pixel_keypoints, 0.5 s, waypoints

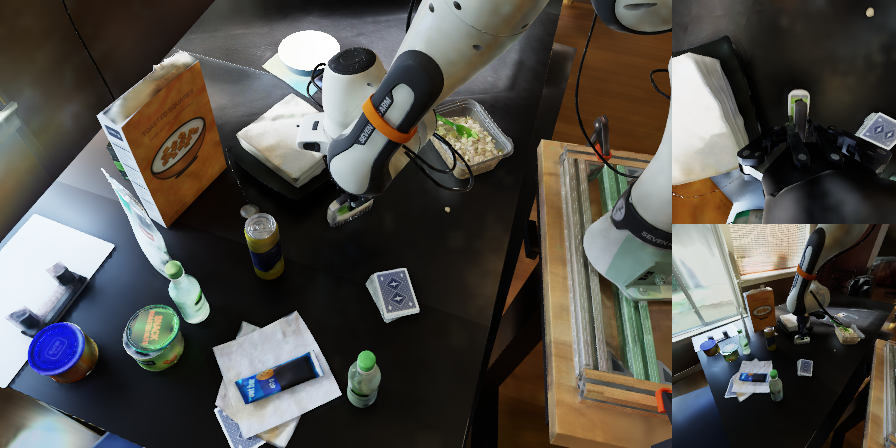R 25 -46 1007, 1 54 84, 59 67 -44, 20. Camera 856, 0 -56 -83

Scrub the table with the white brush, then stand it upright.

R507406501504460495510470504
